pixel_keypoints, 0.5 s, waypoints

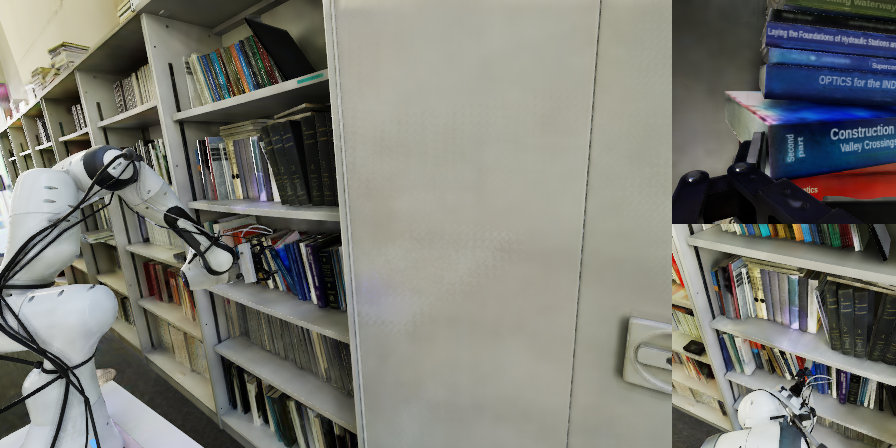R -234 135 1280, 73 -13 67, 23 97 -6, 88. Camera 611, -8 -97 -21

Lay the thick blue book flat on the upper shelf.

R410588473431547473443591475
